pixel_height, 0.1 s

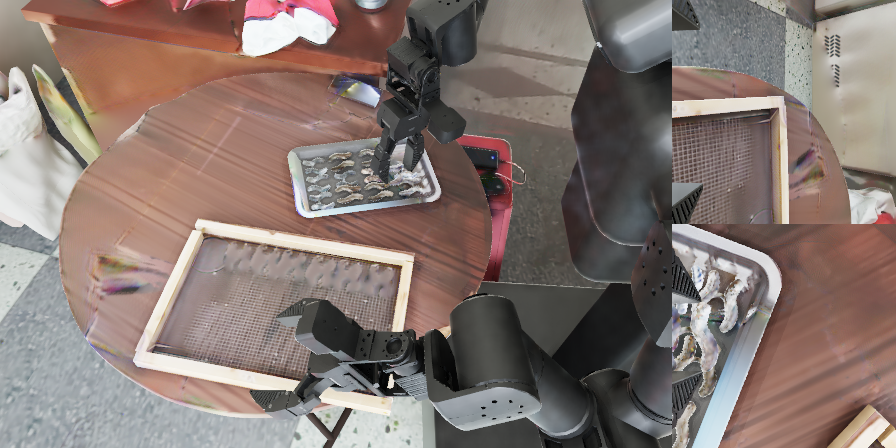R 122 782 738, -1 100 0, -85 0 -53, 55. L -107 713 308, -78 59 21, 25 -2 97, 108. Camera 846, 0 79 61, 100 0 0

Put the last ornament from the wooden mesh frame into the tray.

R397161058500515500489
